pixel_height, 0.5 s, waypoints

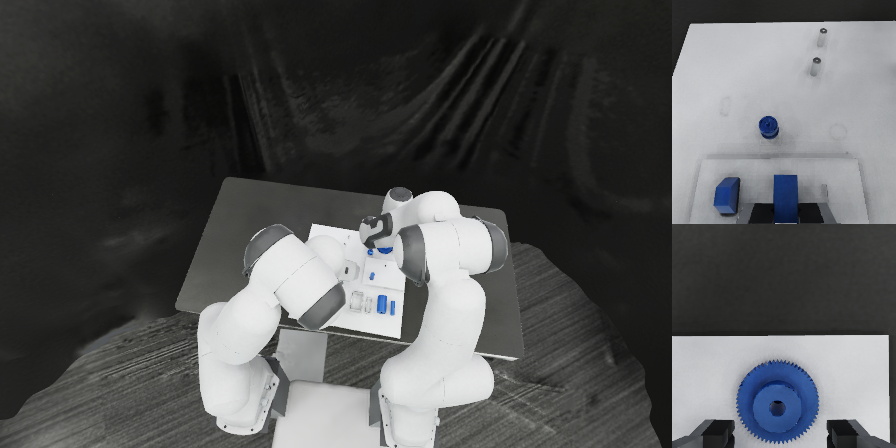R 214 1153 648, 0 100 -2, 98 0 -19, 49. L 6 1161 538, 6 91 40, 98 1 -18, 11. Camera 1215, 2 85 53, 100 -2 0

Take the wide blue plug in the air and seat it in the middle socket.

R387241055501500500499 L331269052500500499489
